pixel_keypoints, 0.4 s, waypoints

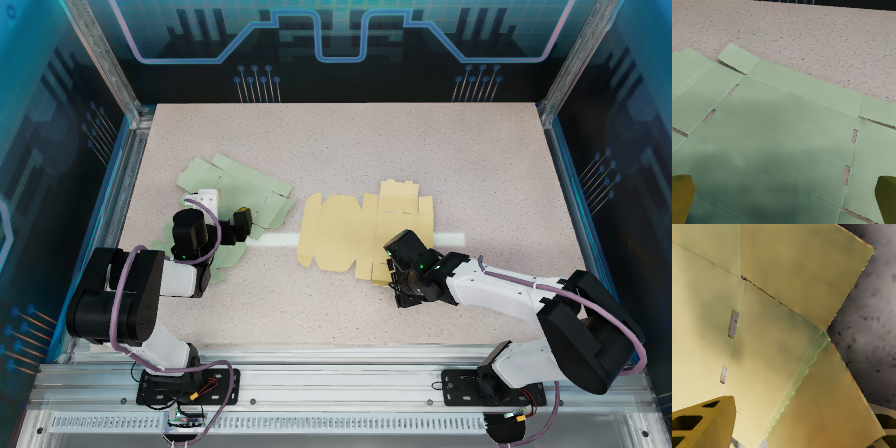R 137 125 993, -19 13 97, 23 97 -9, 48. L -262 -29 1035, 11 -57 81, 99 1 -13, 93. Camera 946, 0 -50 -86

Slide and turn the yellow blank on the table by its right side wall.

R580587502558575499561596504 L370528500
